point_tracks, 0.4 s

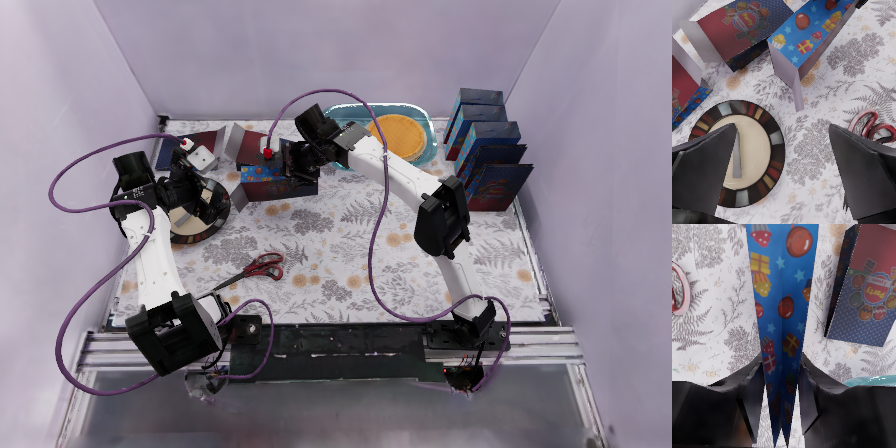R -109 -118 947, -70 24 67, -4 -95 30, 27. L -287 -78 867, 51 -35 79, 73 66 -18, 91. Camera 942, 1 -49 -87
0: (325.1, 161.1, 0.867)
1: (293.3, 186.3, 0.940)
2: (293.1, 169.6, 0.954)
10: (168.6, 206.5, 0.772)
11: (229.0, 206.0, 0.857)
12: (197.4, 175.6, 0.877)

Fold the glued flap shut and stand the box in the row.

0: (325.1, 161.1, 0.866)
1: (293.2, 181.5, 0.944)
2: (293.2, 174.3, 0.950)
10: (173.8, 203.0, 0.787)
11: (232.4, 201.8, 0.873)
12: (200.4, 171.9, 0.891)
